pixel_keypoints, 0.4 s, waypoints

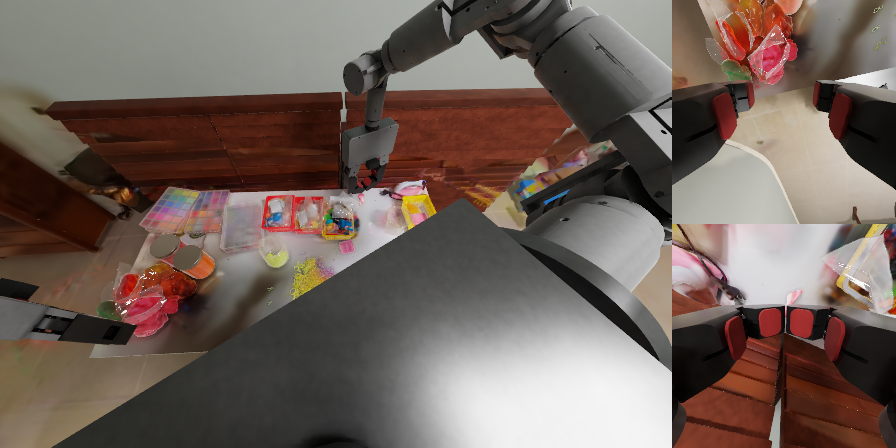R 110 -138 892, 1 54 84, -90 37 -23, 1. L -510 221 462, -1 54 84, 97 20 -11, 106. Base. Head -32 58. Camera 726, 0 -52 -85

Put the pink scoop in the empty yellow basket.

R530417507528450504525450509 L198640500 B500500500
